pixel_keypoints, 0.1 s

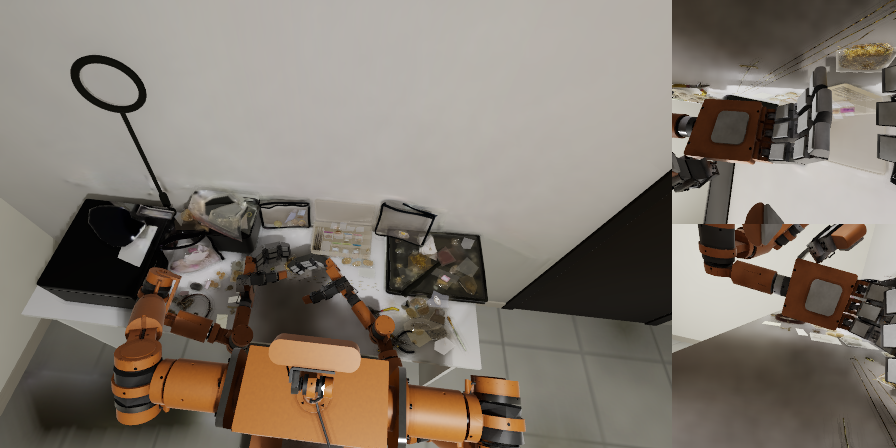R -113 248 1303, -78 58 -22, 31 5 -95, 112, tips -128 -32 146, -221 -158 111, -198 -190 109, -171 -216 95. L -192 173 1326, 99 7 -12, 12 -7 99, 114, tips -132 42 141, -207 170 112, -182 201 109, -154 225 96. Camera 1356, 2 -53 -85

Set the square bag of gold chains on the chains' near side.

R495570502465595498472606506t500500500i500500501m500500500r501501500 L417565502452564498443574507t500500500i499501499m500500500r500500500
